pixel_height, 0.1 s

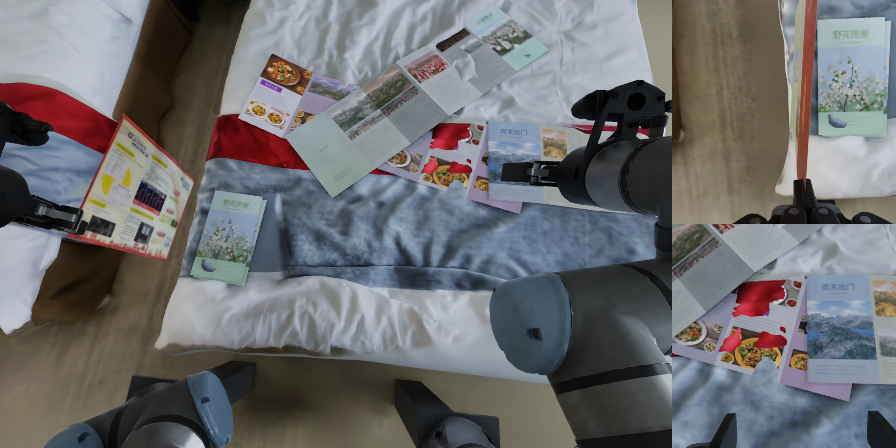R 312 474 221, 4 90 43, 100 0 -9, 87. L -400 426 126, -6 100 1, 98 6 -17, 2. Camera 717, -3 96 28, 100 3 0

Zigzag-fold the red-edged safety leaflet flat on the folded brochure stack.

R535175242500500500501 L087228287501500507498
